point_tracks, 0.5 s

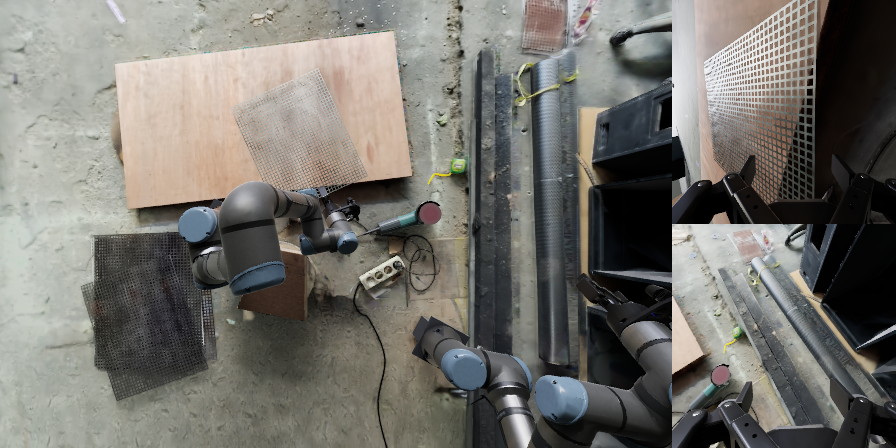R 632 146 723, 24 -40 88, 88 48 -2, 88. L -49 -119 1236, -29 -61 74, 29 68 67, 87. Camera 1331, -1 -4 -100
0: (629.0, 318.4, 0.617)
1: (577.9, 273.8, 0.724)
2: (617.7, 295.4, 0.722)
10: (332.3, 212.1, 1.147)
11: (328.1, 204.7, 1.272)
12: (319.8, 185.4, 1.200)

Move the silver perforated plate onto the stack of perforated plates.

10: (333.0, 214.2, 1.162)
11: (329.0, 206.3, 1.287)
12: (320.6, 187.5, 1.214)
